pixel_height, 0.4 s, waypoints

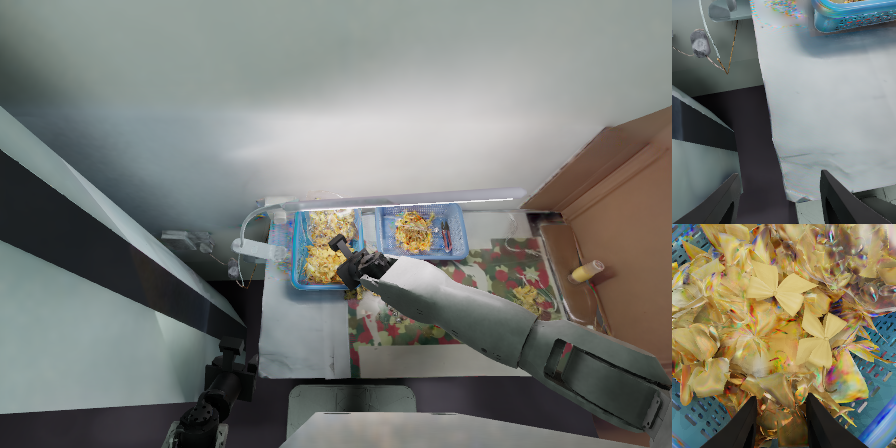R 29 909 316, -30 89 33, 75 1 67, 30. L -213 827 71, 11 77 63, 99 0 -17, 49. Base. Head 0 63. Camera 979, 0 89 45, 100 0 0

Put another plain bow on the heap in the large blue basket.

R345271066499499500510 L245358151500500500501 B500500500 E500500
